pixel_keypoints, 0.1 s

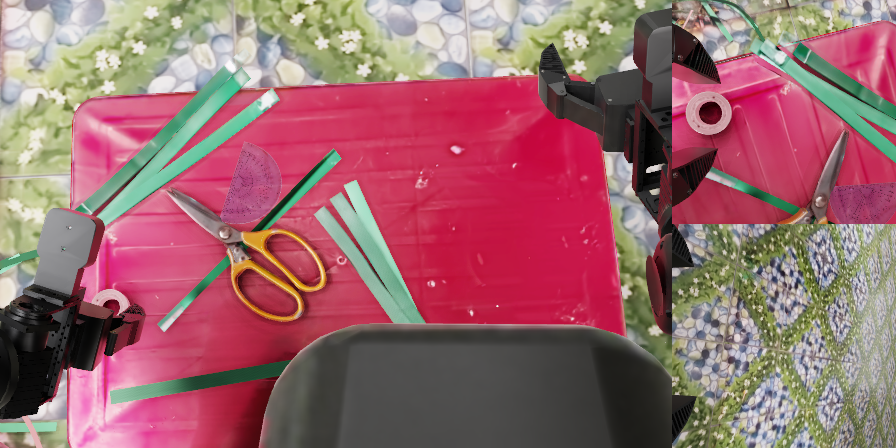R 251 -181 985, -16 -67 73, 98 -22 1, 94. L -250 91 1110, 10 -10 99, 95 29 -7, 55. Camera 1142, 0 -23 -97

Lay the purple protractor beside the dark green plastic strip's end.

L245619482317612485248579485
